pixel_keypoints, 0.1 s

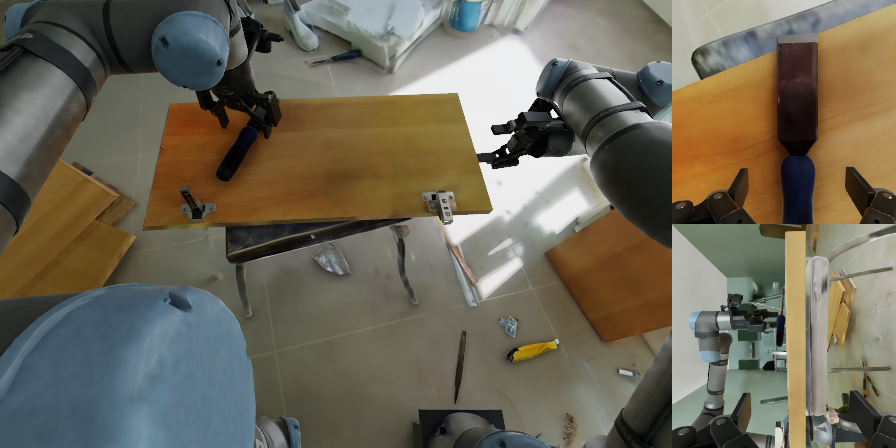R 307 -165 712, -99 10 -6, -1 46 89, 87. L -176 -185 676, -2 45 89, 96 26 -12, 87. Camera 1027, 1 -45 -89

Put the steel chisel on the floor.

R701375500657353496636407504 L398292513438375511389357511
